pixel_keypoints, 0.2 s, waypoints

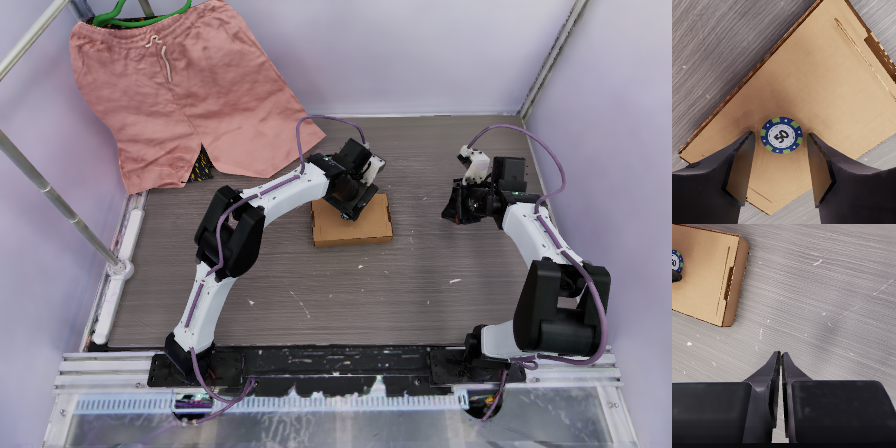R 263 -28 971, -42 -14 90, 91 -16 40, 0. L 33 -38 1052, 30 14 94, 76 57 -33, 50. Camera 944, -1 -50 -87

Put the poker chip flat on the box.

R647493500606483500613482500 L499458479524486480501461483
